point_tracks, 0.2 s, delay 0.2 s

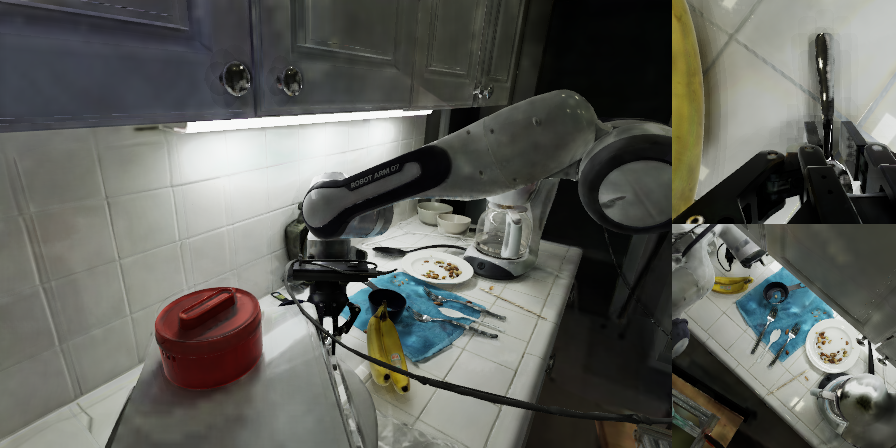R -17 248 732, -1 100 -2, -100 -1 0, 16. Camera 506, 2 -94 -34
0: (327.9, 287.6, 0.735)
1: (336.5, 347.7, 0.732)
2: (318.4, 347.6, 0.732)

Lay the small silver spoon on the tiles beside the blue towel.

0: (331.6, 292.7, 0.731)
1: (335.6, 352.8, 0.730)
2: (325.6, 352.7, 0.730)
